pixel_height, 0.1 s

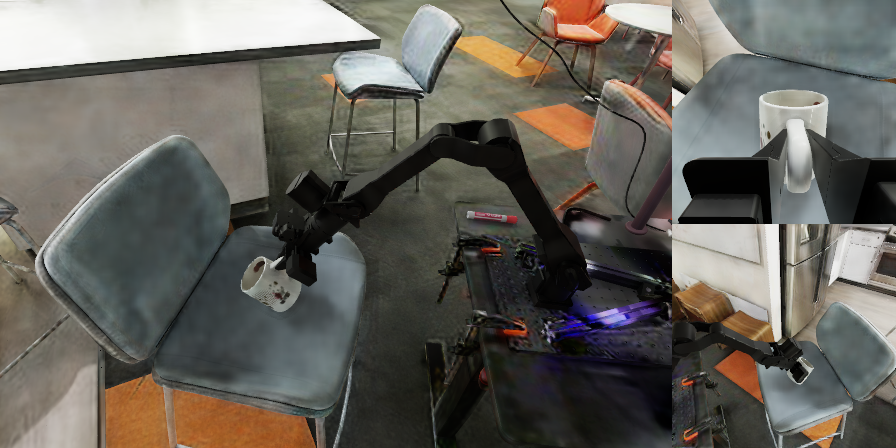R -88 623 556, -65 76 -7, -8 2 100, 14. Camera 762, 4 67 74, 100 -5 0

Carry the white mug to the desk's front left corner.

R278261147502500484486
